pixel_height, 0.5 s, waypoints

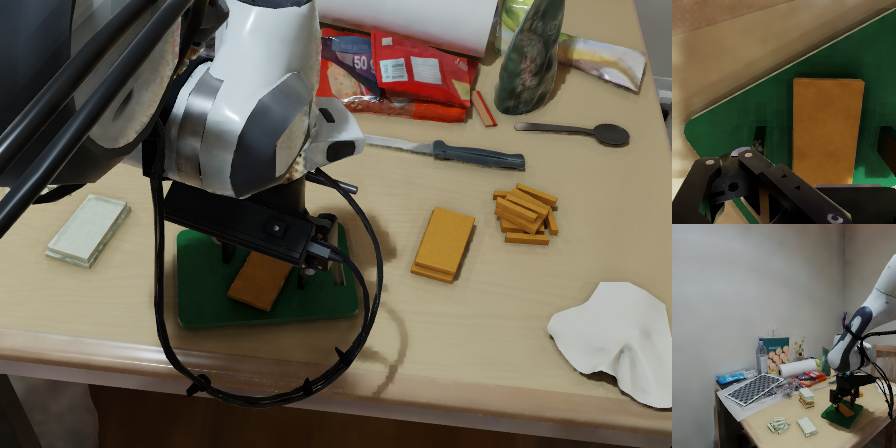R -21 719 558, 1 100 -2, -94 1 35, 82. Camera 743, 6 75 66, 100 -8 0

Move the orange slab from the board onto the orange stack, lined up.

R266266021502501501501
